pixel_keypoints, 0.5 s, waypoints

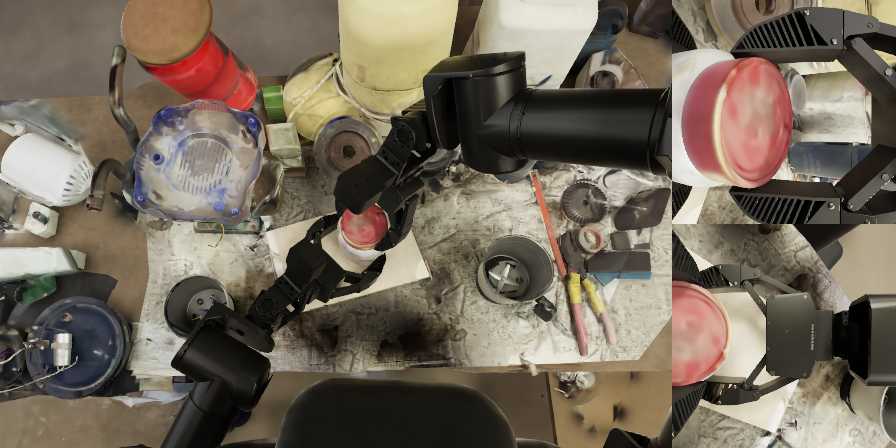R 41 10 793, -29 60 75, -70 -66 26, 75. L 54 18 855, 69 -52 50, 69 67 -26, 88. Camera 868, -7 -29 -95

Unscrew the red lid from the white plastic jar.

R545428505540521510513497494 L482573500544535506518495494
